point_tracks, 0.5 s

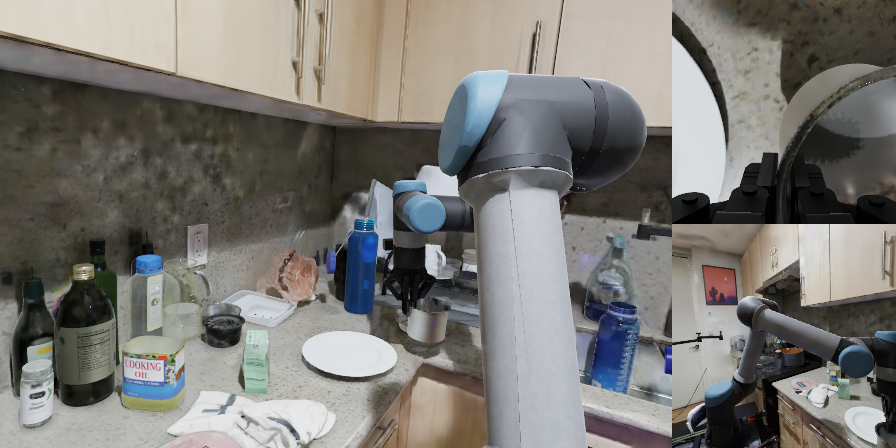R 175 201 1002, 3 98 18, 99 -5 12, 5. Camera 475, 6 -98 -17
0: (409.3, 259.3, 0.980)
1: (404.0, 308.1, 1.000)
2: (414.2, 307.3, 1.004)

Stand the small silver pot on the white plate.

0: (341.2, 259.5, 0.941)
1: (338.3, 310.2, 0.961)
2: (346.8, 309.6, 0.963)
